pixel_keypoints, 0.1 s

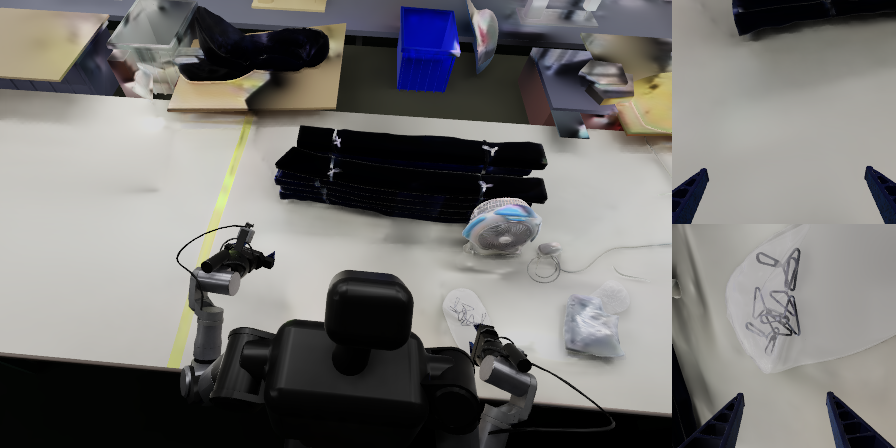R 441 355 1230, 12 -9 99, -20 97 11, 55. L -260 81 1305, 27 -30 91, 94 30 -17, 103. Camera 1343, 1 -55 -84

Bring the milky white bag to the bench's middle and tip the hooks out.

R647688501639651502634680501
